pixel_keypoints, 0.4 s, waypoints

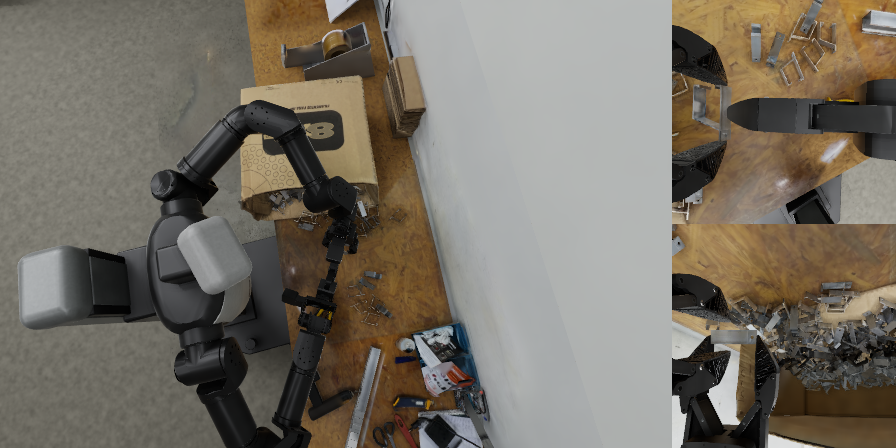R 4 116 1206, 26 -73 63, 11 -62 -77, 33. L 11 91 1222, -7 49 87, -96 -26 7, 63. Camera 1377, 0 -24 -97

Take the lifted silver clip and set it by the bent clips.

R494583514503544503504538524 L506515500498536499509541501
